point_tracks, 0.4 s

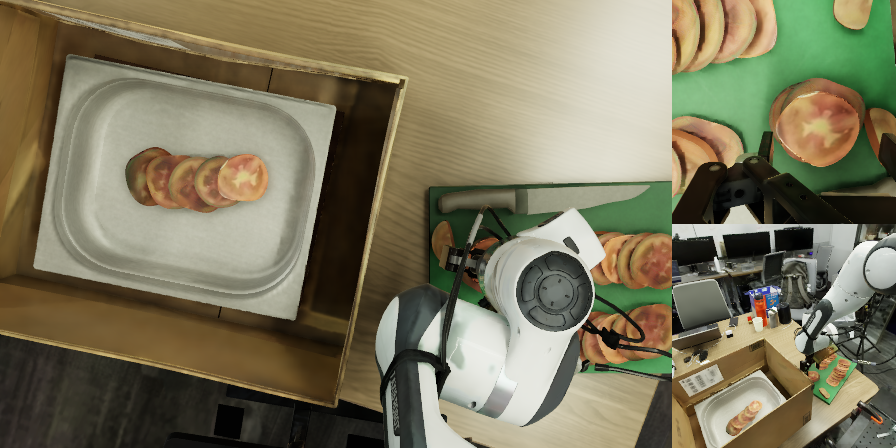R 196 51 1194, 1 -2 100, -98 -20 0, 74. Camera 1256, -6 12 -99
0: (510.9, 272.0, 1.074)
1: (531.4, 272.8, 1.194)
2: (456.6, 257.5, 1.194)

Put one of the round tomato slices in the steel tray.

0: (503.7, 274.2, 1.091)
1: (530.5, 275.8, 1.208)
2: (455.9, 258.8, 1.213)
